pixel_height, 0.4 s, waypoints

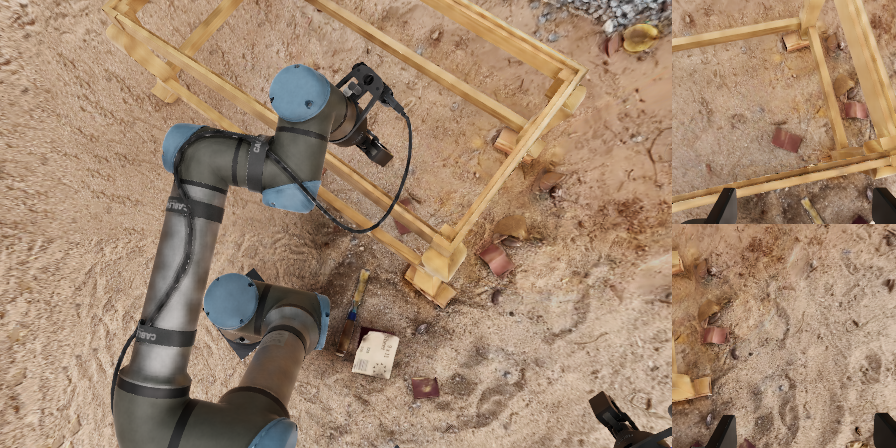R 458 846 -71, 36 89 28, 63 -1 -78, 88. L 65 858 429, 40 89 23, 63 -8 -77, 88. Camera 1554, 0 96 29, 100 0 0

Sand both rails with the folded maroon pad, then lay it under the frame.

L420198579466504511500
